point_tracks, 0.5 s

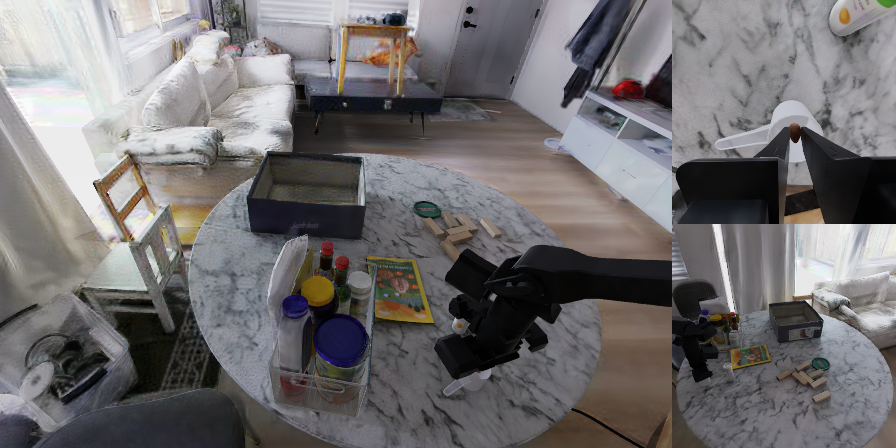R 253 254 582, -7 78 62, 94 -16 30, 9. Camera 595, 6 -78 -63
0: (503.5, 326.8, 0.507)
1: (471.0, 368.1, 0.578)
2: (484.0, 363.5, 0.586)

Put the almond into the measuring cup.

0: (503.2, 327.3, 0.508)
1: (467.4, 370.3, 0.575)
2: (487.2, 363.3, 0.589)
